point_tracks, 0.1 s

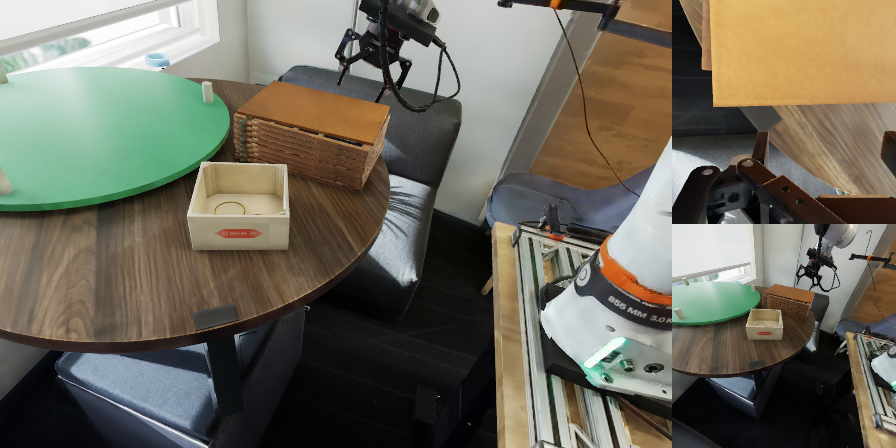R 45 -271 789, -41 74 54, -90 -44 -7, 82. Camera 391, 12 -76 -65
0: (385.2, 35.5, 0.724)
1: (379.6, 104.9, 0.792)
2: (335.8, 82.1, 0.785)

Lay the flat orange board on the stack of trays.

0: (362.2, 33.4, 0.718)
1: (376.9, 101.6, 0.786)
2: (328.0, 89.0, 0.803)
